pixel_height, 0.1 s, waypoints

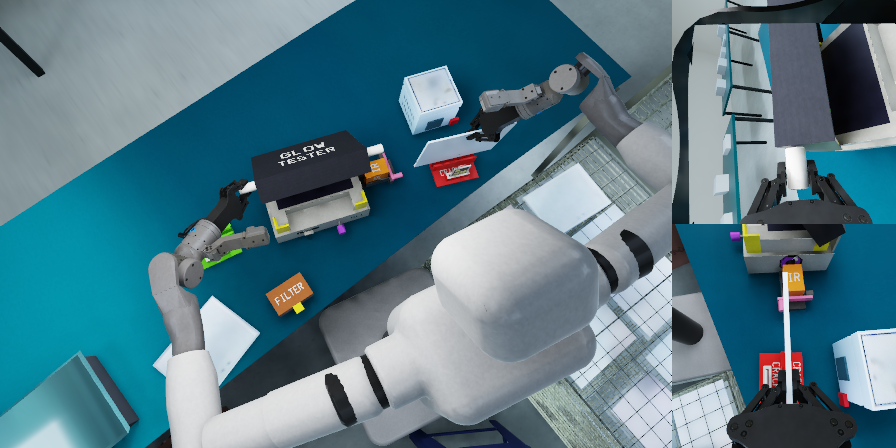R 348 1046 534, -64 76 -12, -25 -6 97, 5. L -204 996 372, 41 39 83, 15 87 -48, 23. Camera 1263, 1 96 27, 100 -1 0

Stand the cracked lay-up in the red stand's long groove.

R471132217497501499495 L245188266501501499499
